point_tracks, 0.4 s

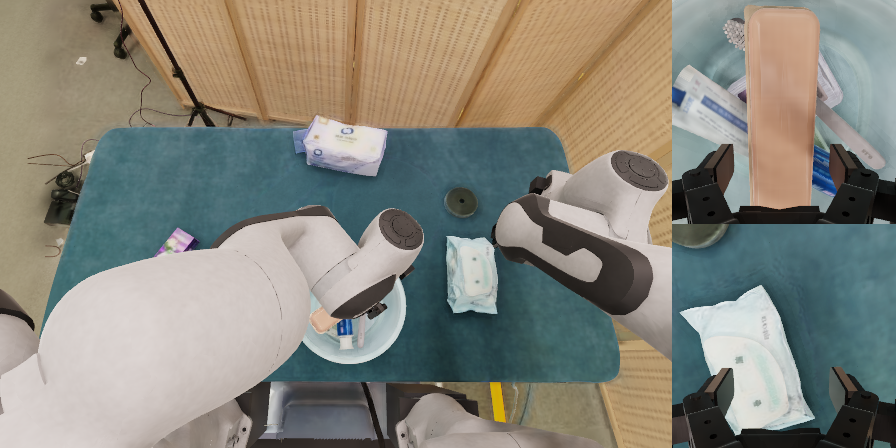R 387 51 739, 0 37 93, 94 32 -13, 65. L 35 162 758, -17 48 86, 61 74 -29, 64. Camera 858, 0 -37 -93
0: (545.9, 227.6, 0.627)
1: (494.7, 241.1, 0.744)
2: (533.9, 253.9, 0.733)
10: (365.1, 278.4, 0.654)
11: (363.8, 312.0, 0.746)
12: (340.3, 281.7, 0.770)

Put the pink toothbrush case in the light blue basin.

0: (546.0, 227.5, 0.627)
1: (494.7, 241.1, 0.744)
2: (533.9, 253.9, 0.733)
10: (356.1, 278.1, 0.555)
11: (365.4, 309.5, 0.654)
12: (338.8, 275.2, 0.678)
